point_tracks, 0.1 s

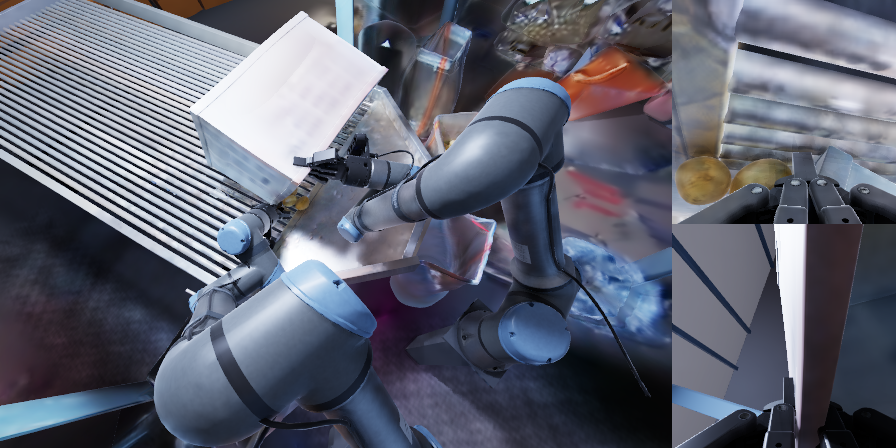R -90 -144 636, -97 -10 -23, -25 33 91, 9. L -193 -60 911, 15 -30 94, -98 -17 10, 0. Camera 800, 0 -46 -89
0: (346.6, 170.4, 0.663)
1: (298.6, 159.8, 0.622)
2: (297.1, 166.3, 0.649)
10: (265.1, 216.1, 0.798)
11: (276.3, 205.9, 0.912)
12: (282.0, 206.9, 0.910)

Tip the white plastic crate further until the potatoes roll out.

0: (354.2, 179.4, 0.672)
1: (307.3, 170.0, 0.633)
2: (305.9, 174.0, 0.651)
10: (265.9, 216.0, 0.794)
11: (276.9, 205.6, 0.908)
12: (282.7, 206.6, 0.906)
